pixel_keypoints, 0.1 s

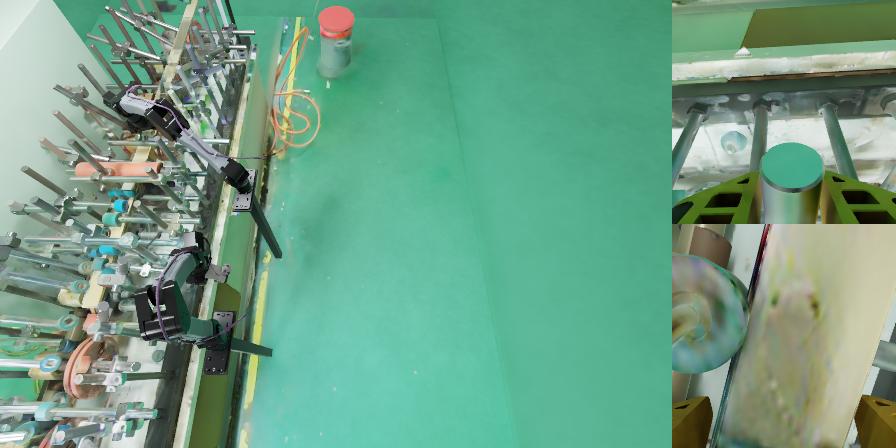R -866 -439 1438, -13 10 99, 96 -22 14, 67. L -502 195 1163, -26 41 87, -6 90 -44, 24. Camera 2034, 0 -42 -91

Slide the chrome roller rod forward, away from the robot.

R299350492305371493318367491 L363564500367581505368574495
